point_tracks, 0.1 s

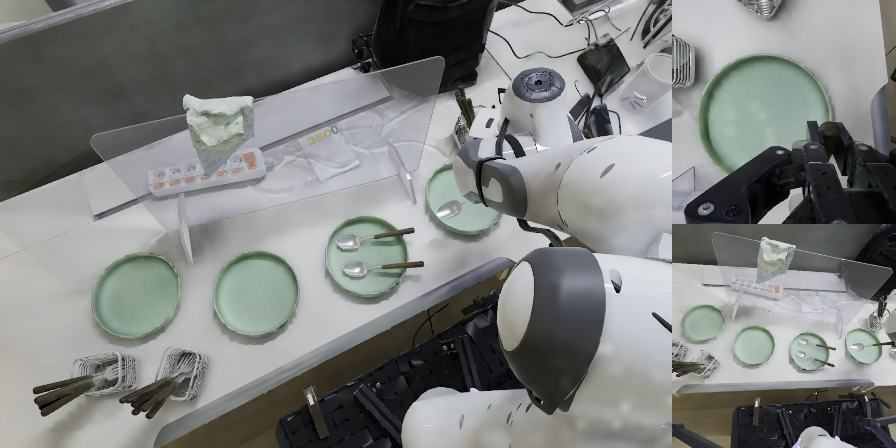R 372 -99 922, 25 29 92, 29 89 -36, 15. Camera 1039, 0 -38 -92
0: (515.5, 153.6, 0.811)
1: (504.2, 171.3, 0.929)
2: (511.2, 185.1, 0.916)

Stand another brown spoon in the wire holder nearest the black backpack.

0: (531.4, 137.5, 0.803)
1: (526.7, 157.6, 0.915)
2: (531.1, 165.3, 0.908)
